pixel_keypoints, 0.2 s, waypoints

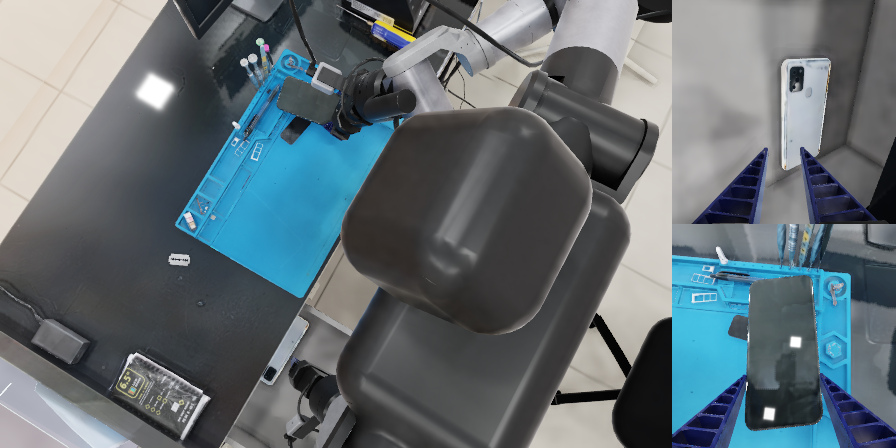R -6 -230 1071, -52 -8 85, 38 -91 15, 73. L -78 303 1155, -45 -11 89, -74 -51 -44, 34. Camera 1089, 0 -17 -99

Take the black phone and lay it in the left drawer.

R527334495488367497495330491 L485742470455704479478722476
